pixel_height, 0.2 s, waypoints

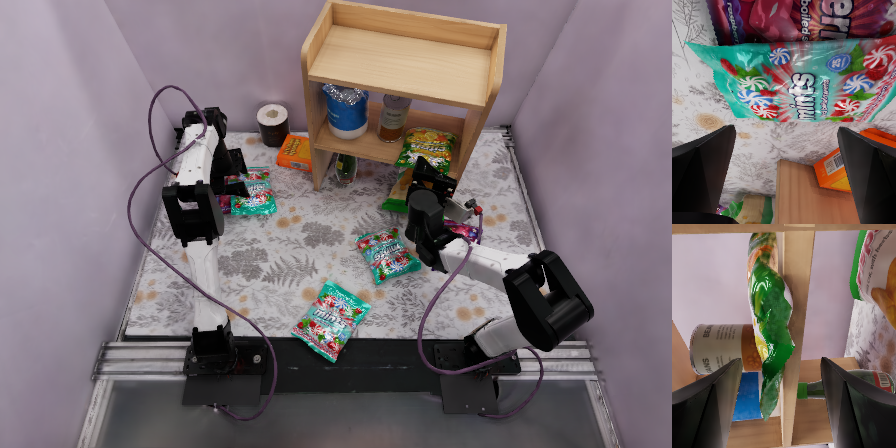R 202 730 584, 35 9 93, -2 100 -9, 63. L -287 869 659, 0 100 -1, -19 1 98, 84. Camera 951, -1 86 51, 100 2 0

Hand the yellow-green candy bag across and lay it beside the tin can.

R422171223501501501501 L243184079500500500501
